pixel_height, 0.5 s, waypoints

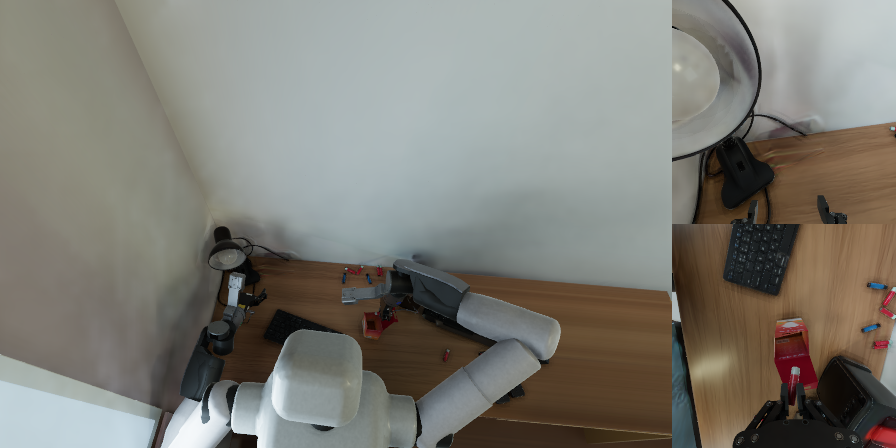R 177 1142 405, -5 100 4, 5 -3 100, 9. L -258 1235 514, 17 58 80, 98 0 -21, 70. Camera 1362, 2 84 54, 100 -3 0

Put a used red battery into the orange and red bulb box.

R378319148499500500491 L253290127500500500501
